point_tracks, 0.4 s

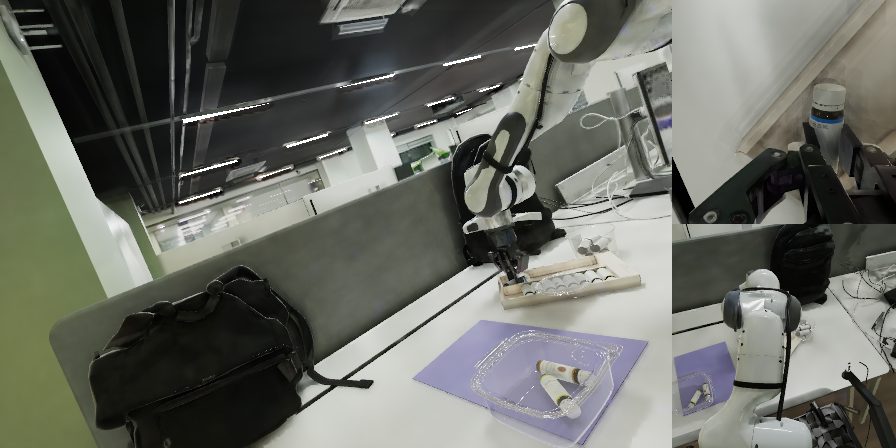R 514 160 944, 35 93 6, 25 -3 -97, 22. Camera 411, -37 -93 -6
0: (502.5, 240.9, 0.937)
1: (510.5, 279.1, 0.964)
2: (522.0, 281.1, 0.923)

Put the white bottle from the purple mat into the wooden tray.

0: (502.9, 240.4, 0.937)
1: (514.0, 279.1, 0.953)
2: (519.5, 280.0, 0.933)
